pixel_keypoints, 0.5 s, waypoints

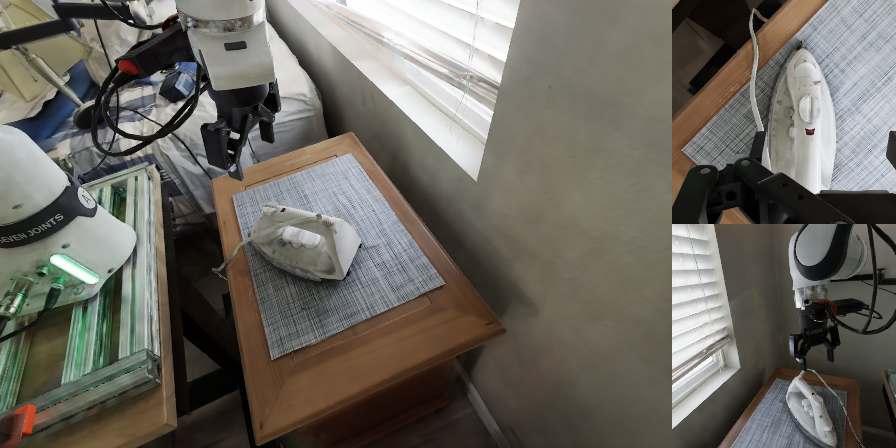R -128 -101 509, -4 58 81, 39 -74 55, 87. Camera 542, -14 -65 -75

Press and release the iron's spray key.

R399296494393439489432372497
